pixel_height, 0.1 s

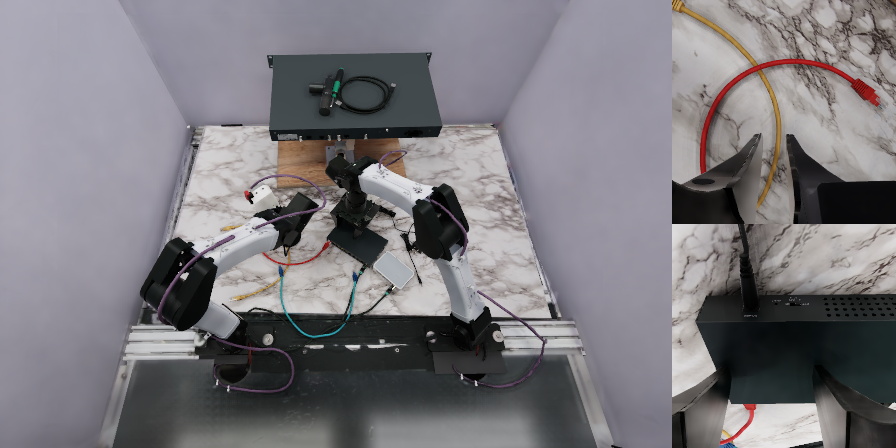R 37 894 489, 2 100 4, 81 1 -59, 59. L -177 850 468, -44 64 63, 77 -9 64, 18. Camera 933, 0 87 49, 100 0 0

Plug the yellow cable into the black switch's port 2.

R351234013495500493501 L262226084497467504499
